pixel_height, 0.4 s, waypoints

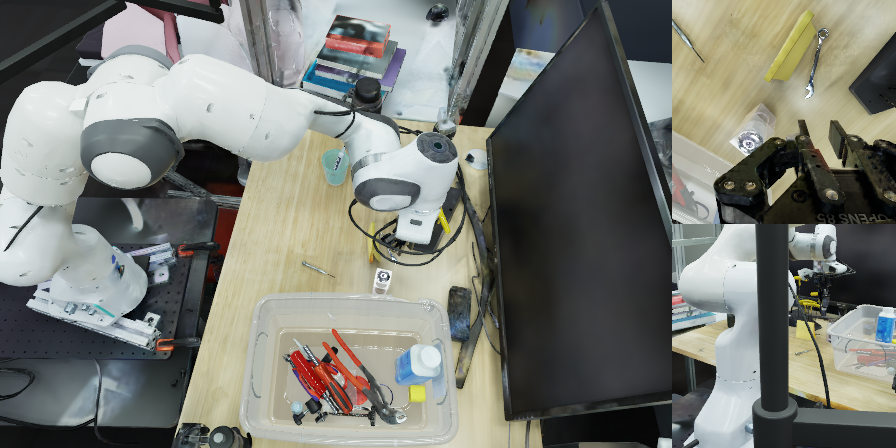R 155 871 446, -4 100 -2, 86 4 50, 27. Camera 977, 0 86 50, 100 0 0

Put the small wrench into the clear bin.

R395262003502502497499
